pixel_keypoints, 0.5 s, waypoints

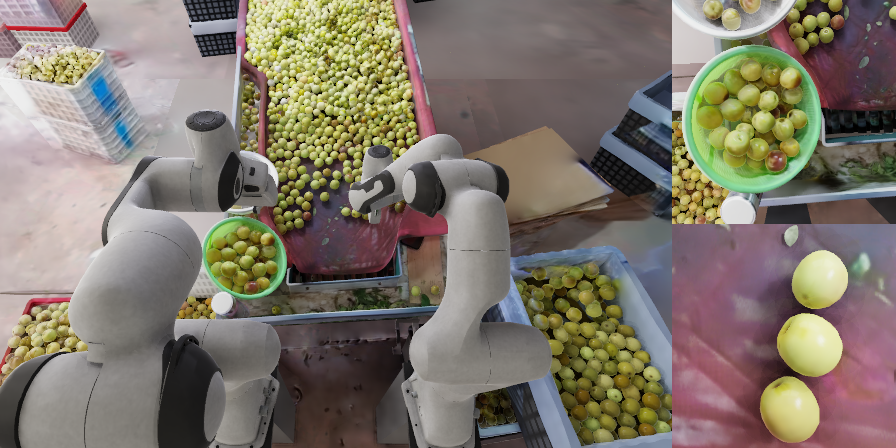R 124 -61 1421, -2 55 83, -5 -83 55, 52. L -233 -37 936, -2 51 86, 100 3 1, 78. Camera 1242, 2 -54 -84

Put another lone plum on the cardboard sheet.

R534458535532501532530474535
